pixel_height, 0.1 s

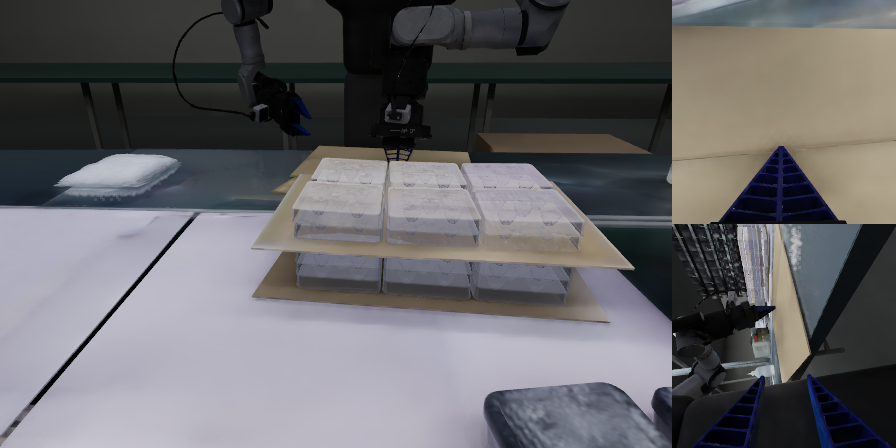R -79 247 1168, 50 18 -85, -8 98 16, 45. L 122 283 833, -8 95 -32, -97 0 26, 1. Camera 298, 0 42 91, 100 1 0

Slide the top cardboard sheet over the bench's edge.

R307126051500500500499 L396176013501500500501
